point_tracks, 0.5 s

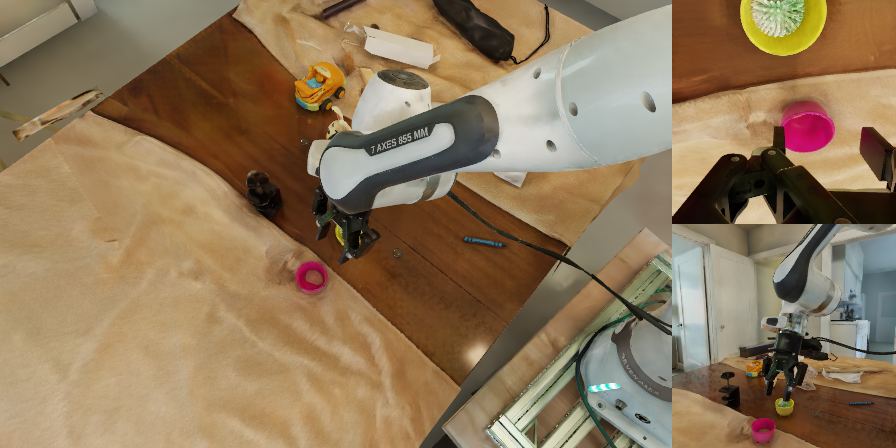R -6 40 879, -27 67 70, 64 66 -39, 59. Camera 896, -2 -46 -89
0: (352.3, 199.2, 0.796)
1: (318.7, 231.6, 0.895)
2: (347.2, 261.9, 0.864)

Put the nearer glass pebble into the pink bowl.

0: (405.5, 212.7, 0.823)
1: (390.8, 230.3, 0.942)
2: (407.1, 256.9, 0.916)
